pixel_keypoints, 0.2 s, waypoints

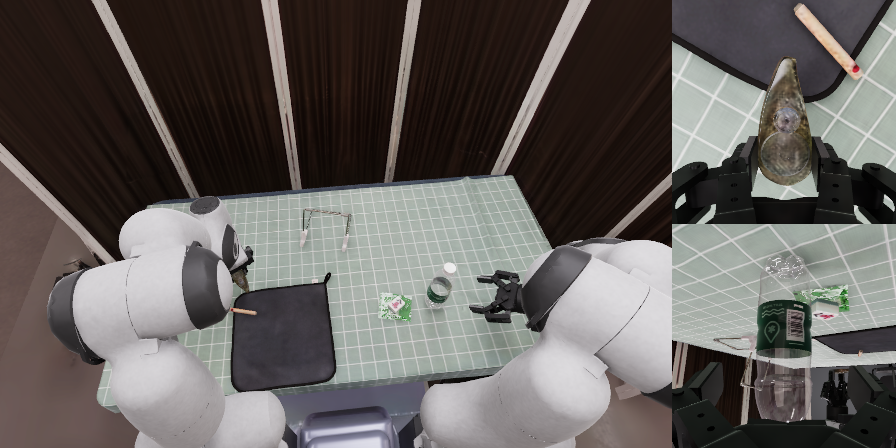R 381 188 1025, -78 0 63, -42 75 -52, 85. L -299 151 1142, 2 60 80, -81 48 -34, 35. Camera 1101, -2 -57 -82

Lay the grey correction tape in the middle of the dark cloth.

R687611500643582498635626502 L401558477408591485413584476
